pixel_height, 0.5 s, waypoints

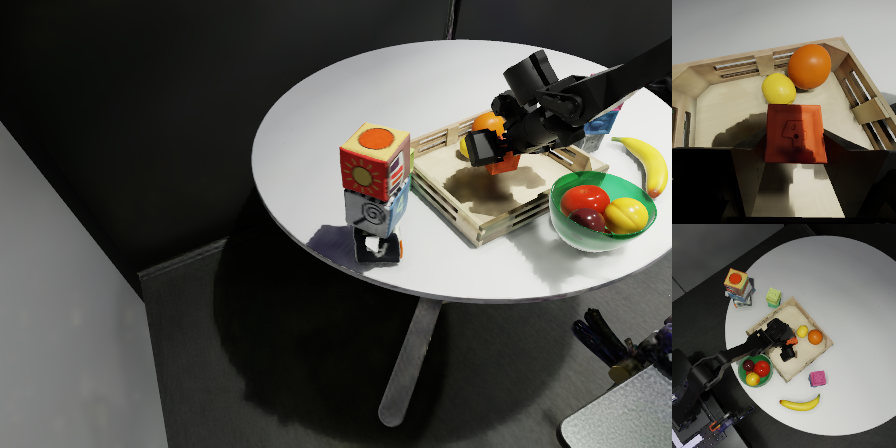R 278 507 660, -13 77 62, 98 0 20, 44. Camera 572, -7 72 69, 100 10 0

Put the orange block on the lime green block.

R499140093501501500494
